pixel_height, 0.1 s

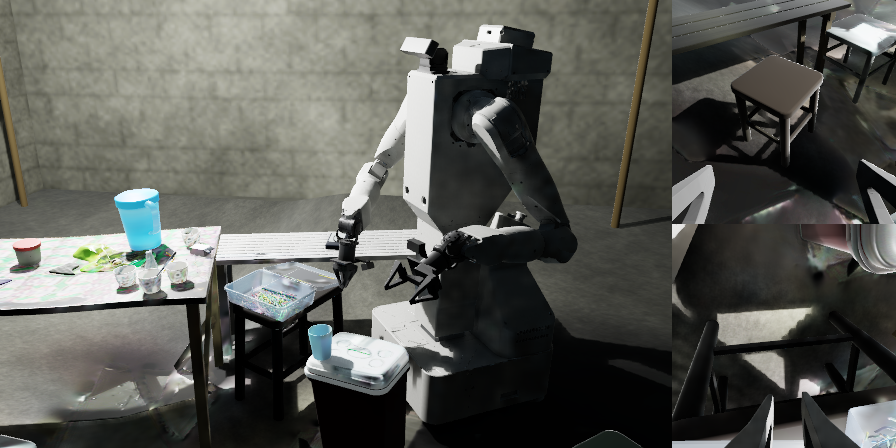R 26 898 1847, -10 98 -17, -59 -20 -78, 18. L 161 669 1330, -75 38 -54, -59 0 81, 89. Camera 1347, 0 34 94, 100 0 0

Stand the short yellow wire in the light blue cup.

R343281450499499499501 L400293678
